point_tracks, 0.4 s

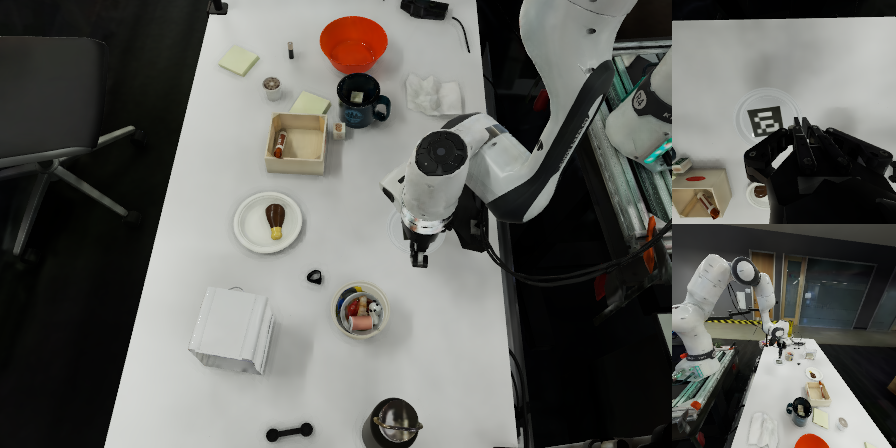R 157 53 994, 4 44 90, -8 90 -44, 11. Camera 1012, 0 -45 -89
0: (423.0, 224.3, 0.886)
1: (416.1, 244.0, 1.001)
2: (415.9, 258.4, 0.987)

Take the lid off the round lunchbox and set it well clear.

0: (417.1, 238.3, 0.940)
1: (408.8, 258.4, 1.051)
2: (408.9, 267.3, 1.042)
